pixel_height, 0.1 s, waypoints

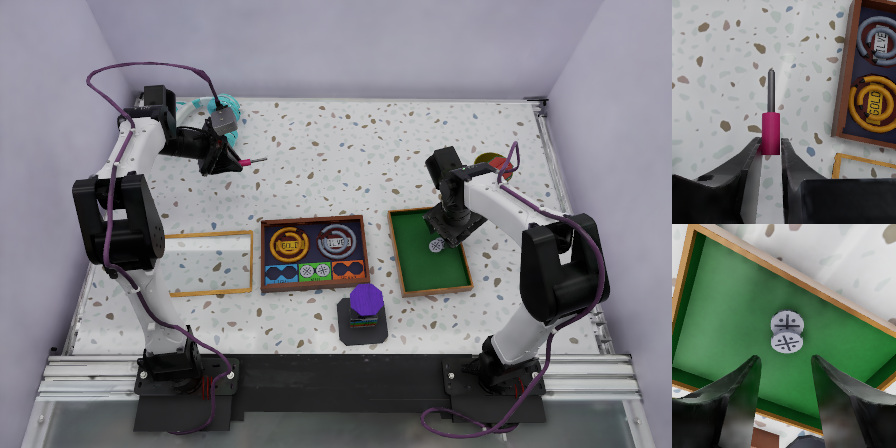R 251 908 464, 23 95 18, 58 2 -82, 44. L -204 820 599, 83 51 23, 28 -2 -96, 14. Camera 964, 1 88 48, 100 -1 0

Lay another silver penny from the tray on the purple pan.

R442237056500500500501 L238163145500501501486
